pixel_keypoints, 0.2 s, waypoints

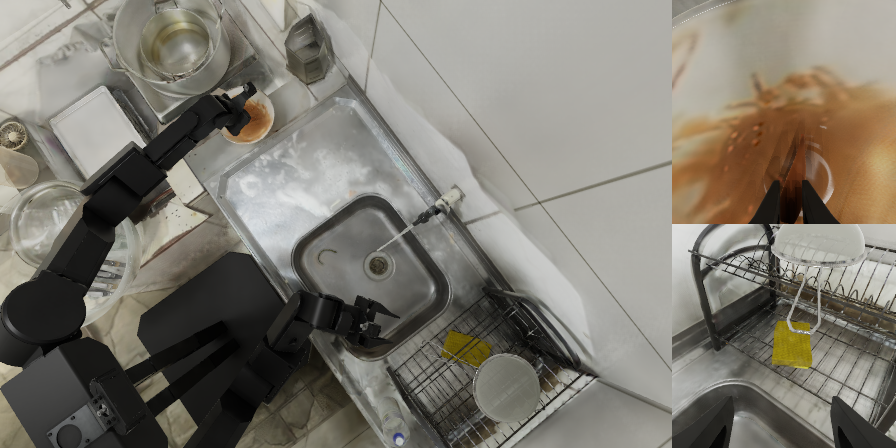R 125 238 913, 91 30 28, -28 95 -9, 54. L -262 -309 1167, 28 -15 95, 67 74 -8, 12. Camera 1287, 0 -10 -99

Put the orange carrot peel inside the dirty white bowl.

R504639503555626508548678507 L388335500416351499406333500
